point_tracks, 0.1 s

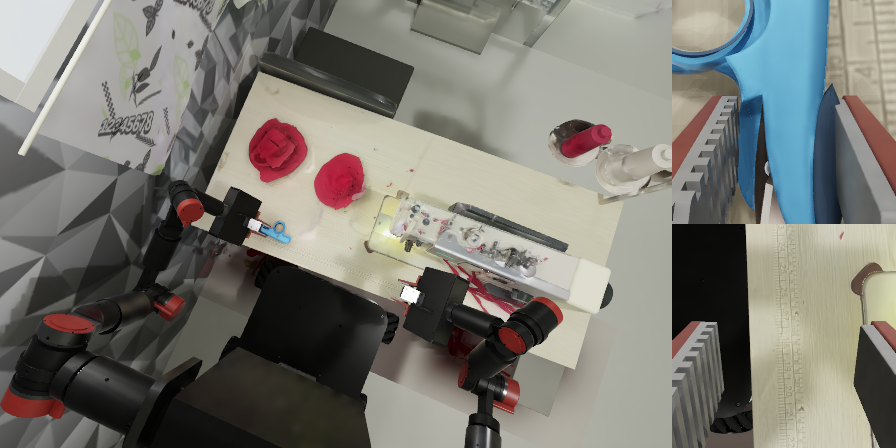R 152 158 809, -46 -8 88, 39 -91 12, 36. L -218 17 1034, 49 32 81, -40 91 -12, 24. Camera 1044, 0 -13 -99
0: (437.4, 306.0, 0.703)
1: (396.3, 302.2, 0.806)
2: (405.0, 280.0, 0.813)
10: (234.5, 216.3, 0.937)
11: (260.6, 236.5, 1.031)
12: (266.8, 223.1, 1.037)

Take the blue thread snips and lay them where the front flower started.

0: (436.2, 306.0, 0.704)
1: (395.2, 302.4, 0.807)
2: (403.9, 280.1, 0.813)
10: (234.2, 216.1, 0.936)
11: (258.9, 239.8, 1.029)
12: (268.2, 219.5, 1.037)
